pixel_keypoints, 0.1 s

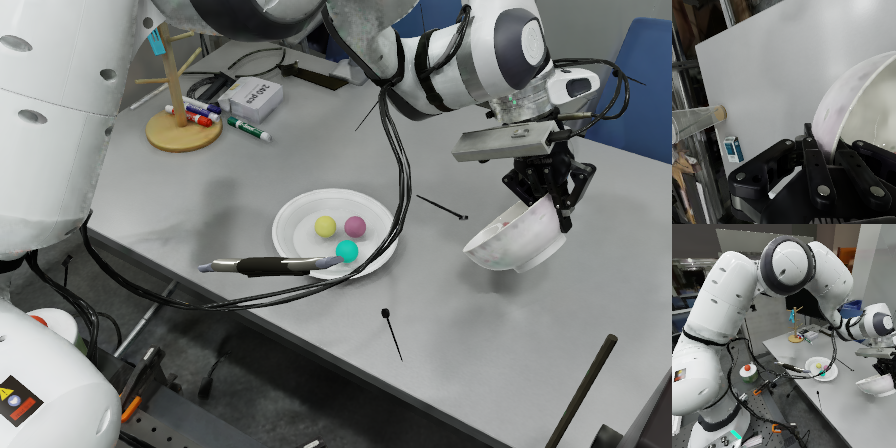R 318 -2 847, 38 86 34, -64 -2 76, 10. Camera 730, 0 -72 -70

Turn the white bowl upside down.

R697391504738503488725505480
